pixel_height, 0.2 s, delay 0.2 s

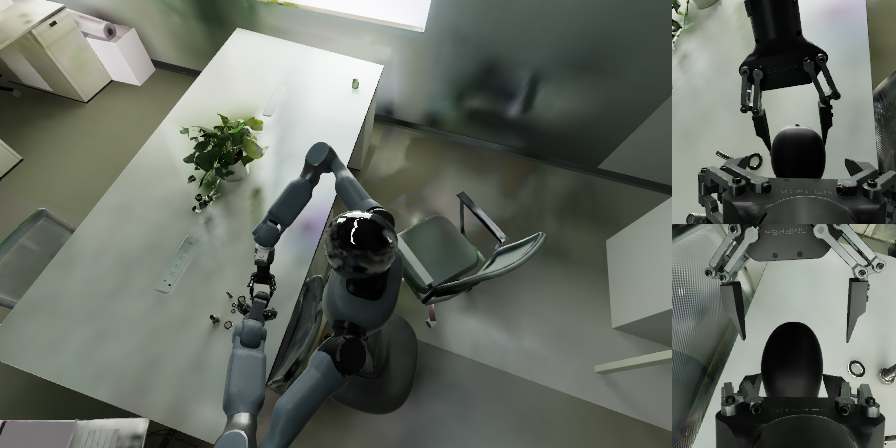R -303 1293 423, -16 80 -58, -99 -13 8, 66. L -303 1265 393, -14 80 58, 94 28 -17, 103. Camera 1448, 0 86 52, 100 0 0

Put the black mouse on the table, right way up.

R261299155500500500460 L259303173500500500500
